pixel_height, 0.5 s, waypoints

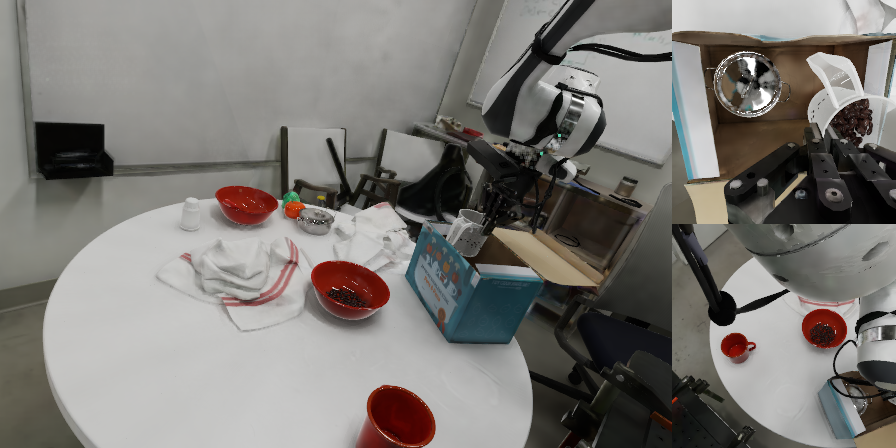R 405 292 780, -4 99 13, -23 -14 96, 4. Camera 485, 10 41 90, 97 -24 0

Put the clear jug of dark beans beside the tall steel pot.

R473255124504500500496
